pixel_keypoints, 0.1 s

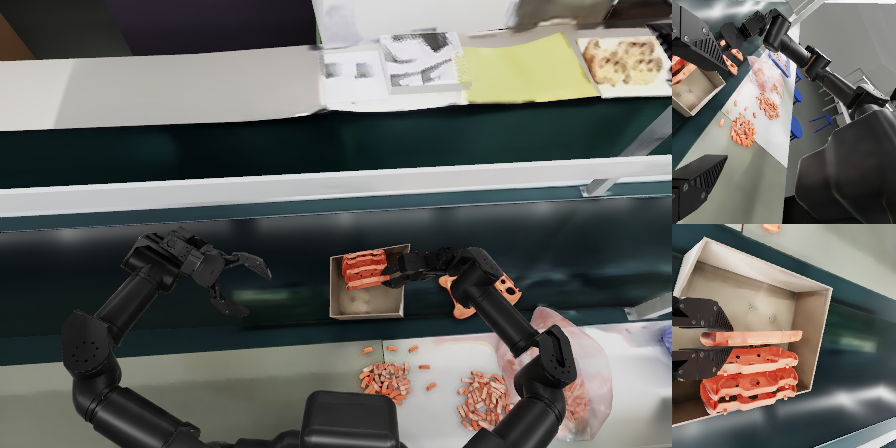R 157 169 1282, -57 35 74, -14 -93 33, 18. L -179 180 1012, 84 53 16, -54 84 7, 98. Camera 1287, 1 -46 -89

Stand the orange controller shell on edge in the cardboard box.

R577565501551585503550576498 L385573500414641500441578500
